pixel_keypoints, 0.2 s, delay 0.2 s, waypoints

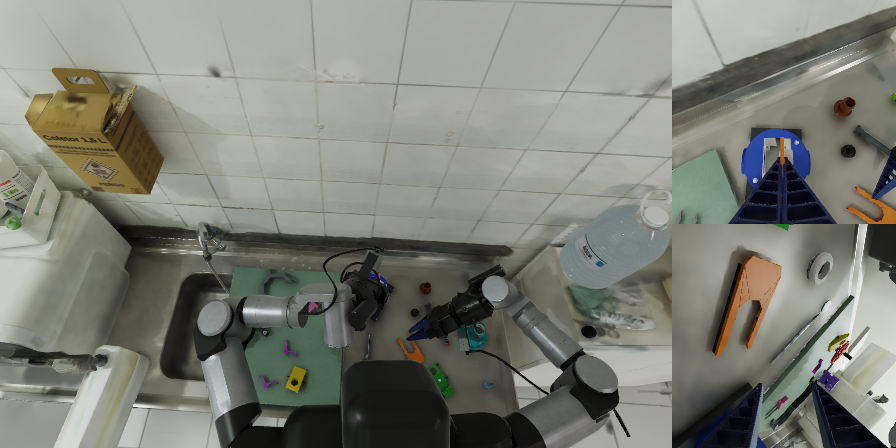R 220 324 1065, -71 57 42, -33 26 -91, 43. L 111 155 1022, 40 -16 90, 86 39 -32, 3. Camera 1170, -1 -48 -88

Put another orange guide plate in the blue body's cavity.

R608637501576658497573673504 L528604508543583509539579505
